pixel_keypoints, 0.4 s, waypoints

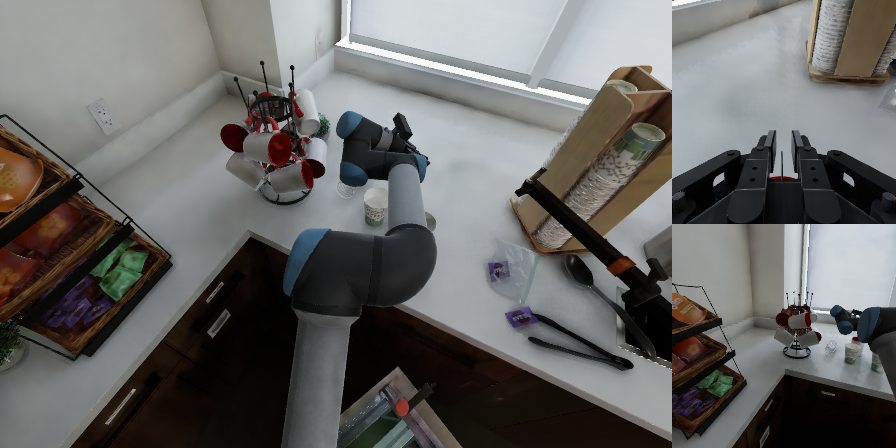R 272 -200 976, 85 24 48, 12 78 -61, 15. Camera 817, 0 -60 -80

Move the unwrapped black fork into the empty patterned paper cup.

R555377481583392485587406479
